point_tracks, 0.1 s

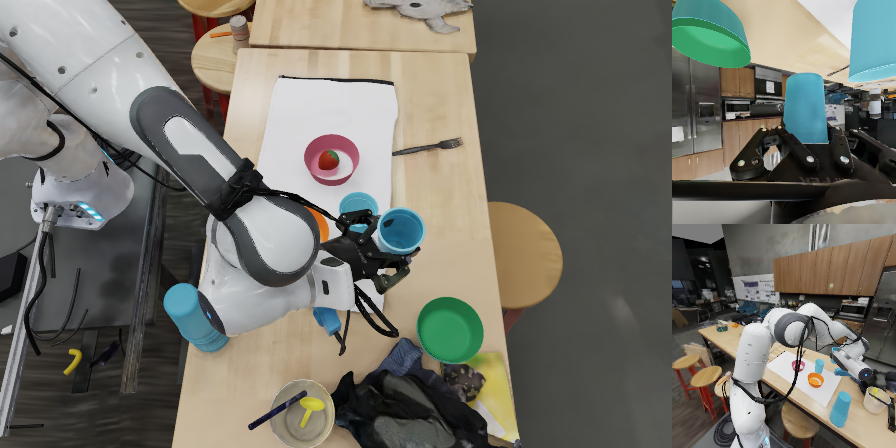R 112 20 787, 81 -28 52, -50 -80 34, 61. Camera 902, 0 -45 -89
0: (346.0, 259.3, 0.725)
1: (417.3, 256.3, 0.773)
2: (390.7, 216.8, 0.801)

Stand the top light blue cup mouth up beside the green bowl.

0: (358.6, 267.9, 0.761)
1: (419.8, 257.7, 0.816)
2: (407.0, 238.7, 0.832)
